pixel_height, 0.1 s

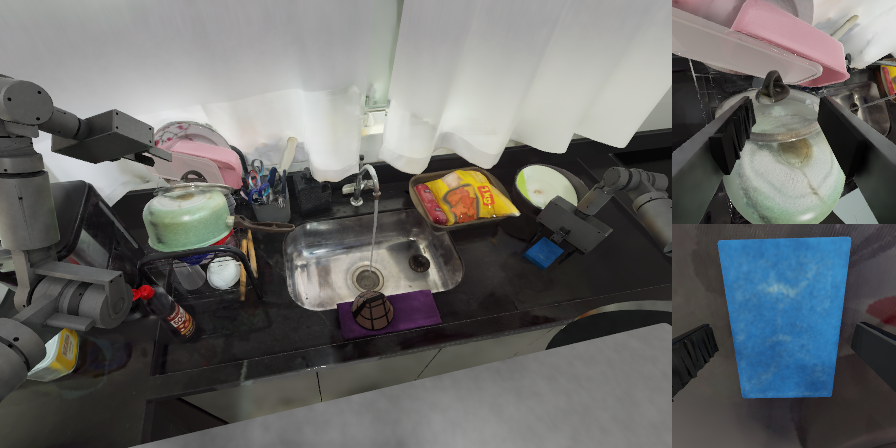R 689 863 580, -10 99 -7, -59 0 81, 96. L -413 489 580, 31 81 50, 94 -33 -7, 46. Base. Head -11 52. Camera 892, 0 78 62, 100 0 0

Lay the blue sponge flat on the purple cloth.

R546251020 L157159403500500500499 B500500500
